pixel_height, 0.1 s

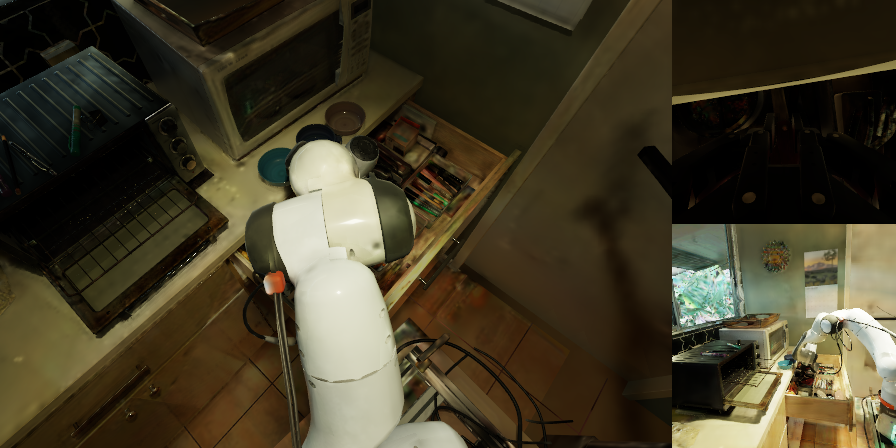R -8 951 628, -20 95 24, 78 0 63, 21. Camera 1027, -1 87 49, 100 1 0

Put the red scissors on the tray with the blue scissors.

R336197080501501501480
